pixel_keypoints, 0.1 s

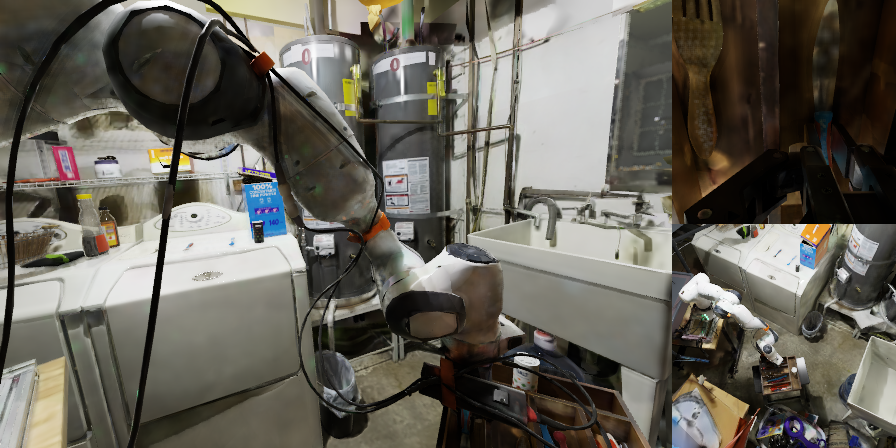R 240 362 494, 14 94 31, -87 -4 50, 13. Camera 244, -6 -98 -17

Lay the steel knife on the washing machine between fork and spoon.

R630710488636789495623783483
